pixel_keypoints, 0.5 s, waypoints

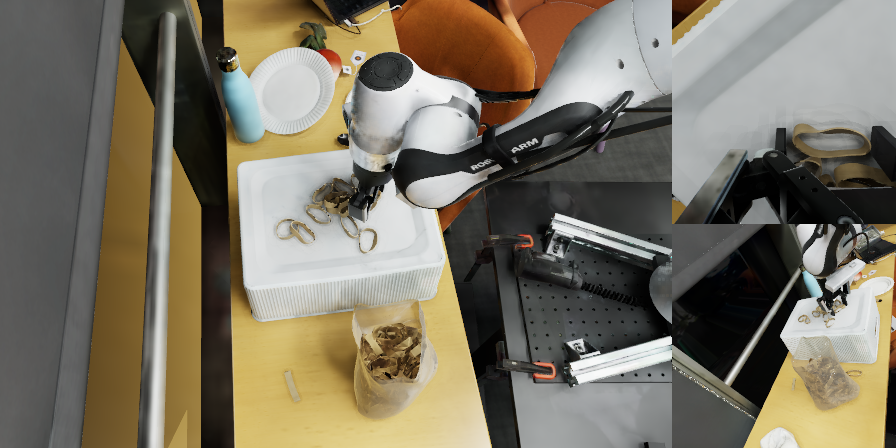R 64 -42 972, 0 45 89, -46 79 -40, 65. Camera 1009, 0 -45 -89

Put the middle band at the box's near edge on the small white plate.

R540414498546439499525496497
